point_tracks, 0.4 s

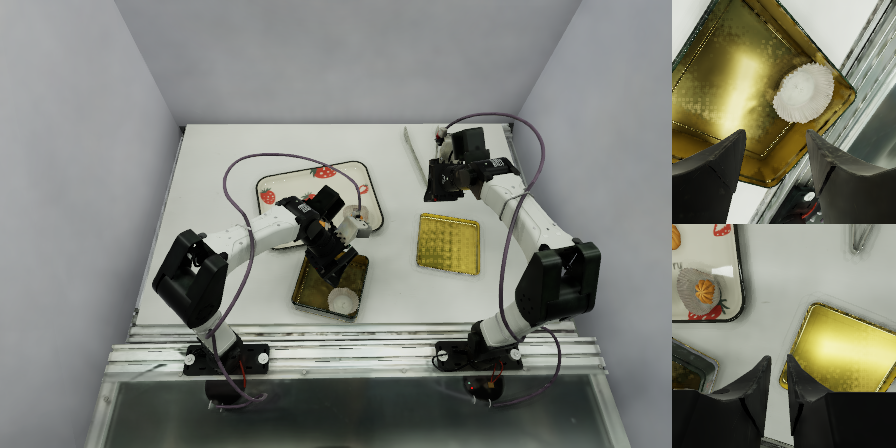R 240 -71 949, -27 -3 96, 96 -4 27, 14. L -14 126 924, 44 55 71, 47 54 -70, 51. Camera 952, 0 -50 -86
0: (456.8, 194.1, 0.833)
1: (423.5, 196.5, 0.944)
2: (435.6, 196.2, 0.953)
10: (306.6, 250.3, 0.838)
11: (337.0, 283.5, 0.899)
12: (324.0, 265.5, 0.949)

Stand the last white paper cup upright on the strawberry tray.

0: (456.8, 194.1, 0.833)
1: (423.5, 196.4, 0.944)
2: (435.6, 196.1, 0.953)
10: (305.3, 252.8, 0.830)
11: (337.4, 287.8, 0.882)
12: (326.3, 269.2, 0.935)
